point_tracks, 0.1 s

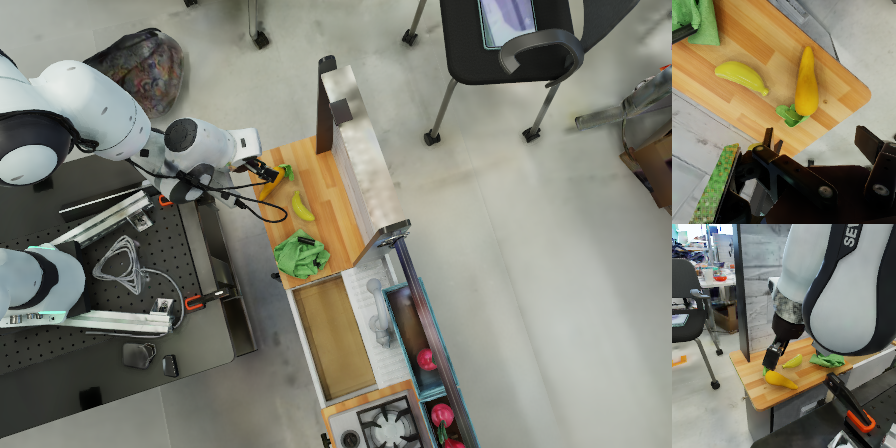R -191 -148 1243, 32 7 95, -80 -52 30, 85. Camera 1317, 0 -18 -98
0: (238.7, 157.7, 1.130)
1: (277.8, 176.7, 1.227)
2: (247.3, 157.2, 1.259)

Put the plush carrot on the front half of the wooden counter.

done
